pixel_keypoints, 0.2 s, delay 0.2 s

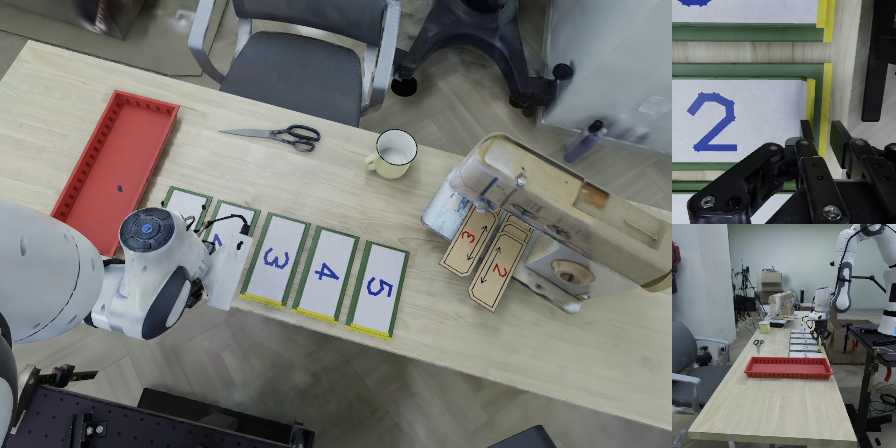R -273 121 867, -6 34 94, -25 91 -34, 22. Camera 910, 6 -33 -94

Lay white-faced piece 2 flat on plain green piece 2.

R356581514375582514367614512
